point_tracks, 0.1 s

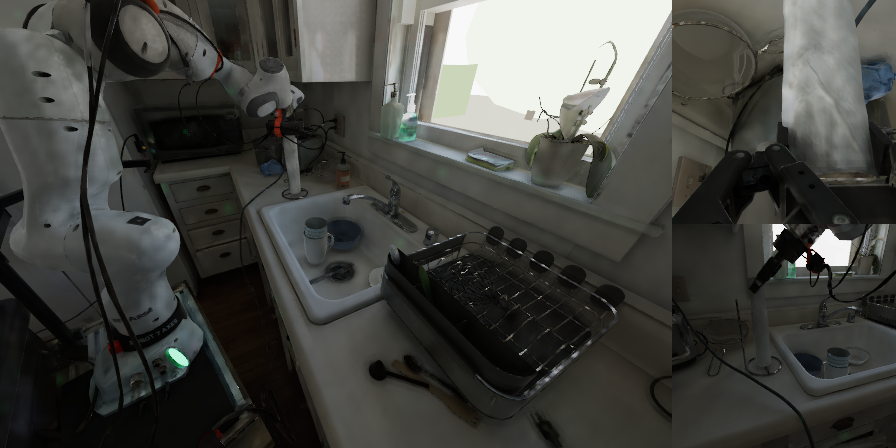R -201 -375 1019, -4 25 97, -100 6 -5, 56. Camera 501, 0 -84 -54
0: (284.4, 117.4, 0.903)
1: (298.2, 136.2, 1.021)
2: (280.4, 137.0, 1.017)

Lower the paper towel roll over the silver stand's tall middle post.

0: (284.5, 118.6, 0.906)
1: (298.1, 137.4, 1.024)
2: (280.2, 138.1, 1.019)
